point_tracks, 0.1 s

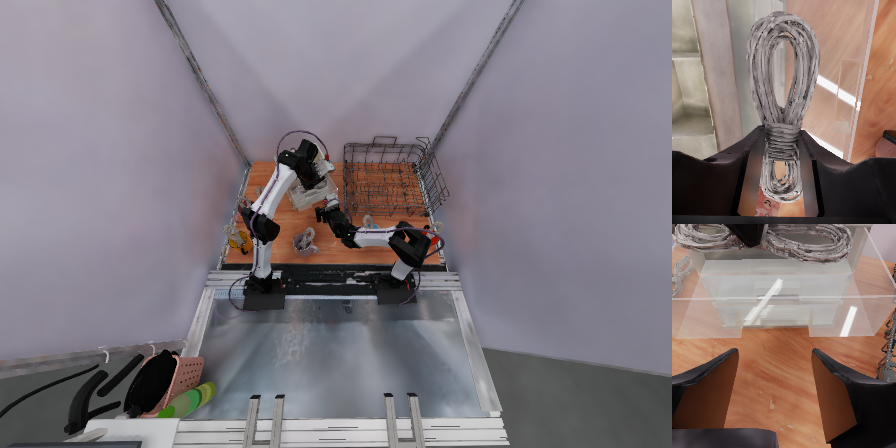R -63 -84 904, -45 -74 50, 89 -39 23, 61. L -120 -185 890, 27 7 96, 43 89 -19, 28. Camera 936, 2 -47 -88
0: (334.0, 225.2, 0.844)
1: (315.1, 209.8, 0.895)
2: (330.5, 203.5, 0.913)
10: (299.1, 177.0, 0.775)
11: (312.7, 189.3, 0.886)
12: (308.6, 180.6, 0.895)

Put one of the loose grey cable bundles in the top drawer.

0: (334.0, 225.2, 0.844)
1: (315.1, 209.8, 0.895)
2: (330.4, 203.6, 0.913)
10: (300.1, 180.4, 0.798)
11: (312.0, 189.6, 0.912)
12: (310.3, 186.2, 0.916)
